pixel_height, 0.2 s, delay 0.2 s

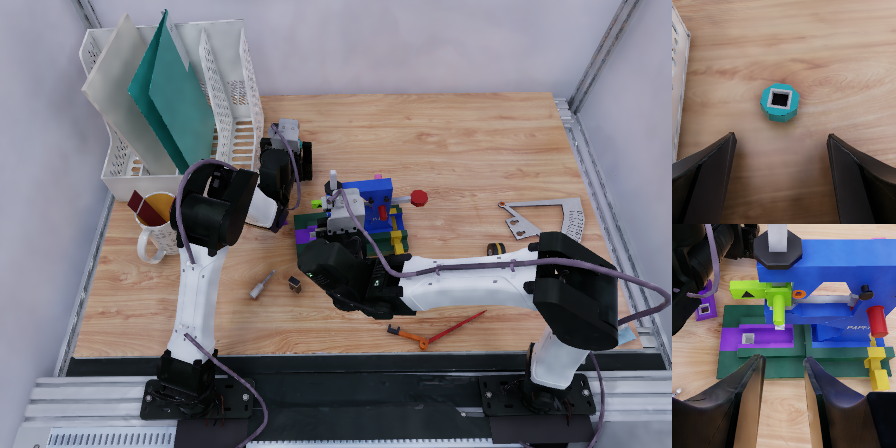R 0 761 462, -10 29 95, 99 -3 11, 27. L -112 892 761, 12 17 98, 99 0 -12, 62. Camera 920, -1 85 53, 100 1 0

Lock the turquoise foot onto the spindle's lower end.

R340231159500500500501 L293149027499514500499
